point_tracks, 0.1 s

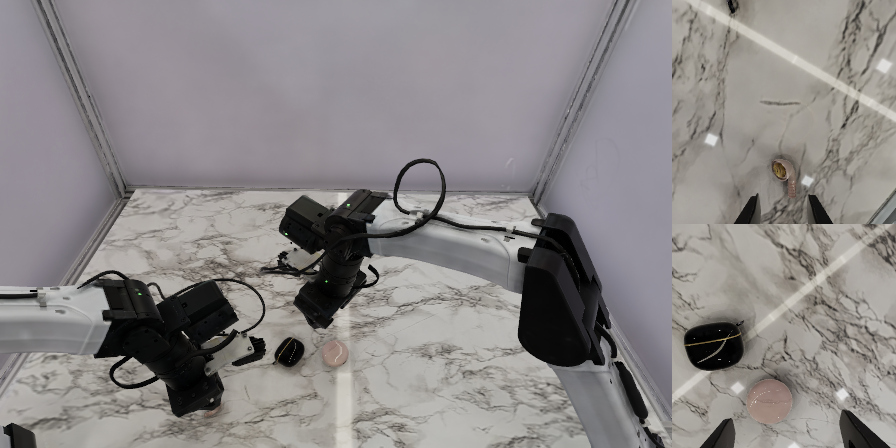R -19 150 702, -18 63 75, 60 -54 60, 66. L -200 271 635, 16 68 71, 48 58 -66, 30. Camera 673, 2 -75 -66
0: (337.9, 272.1, 0.612)
1: (309.6, 326.0, 0.676)
2: (339.8, 293.5, 0.728)
10: (177.2, 361.6, 0.550)
11: (214.7, 408.5, 0.619)
12: (206.1, 381.8, 0.652)

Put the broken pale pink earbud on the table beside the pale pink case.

0: (337.9, 272.1, 0.612)
1: (309.7, 326.0, 0.676)
2: (339.7, 293.6, 0.727)
10: (184.0, 368.1, 0.566)
11: (219.4, 413.8, 0.634)
12: (210.6, 387.0, 0.668)
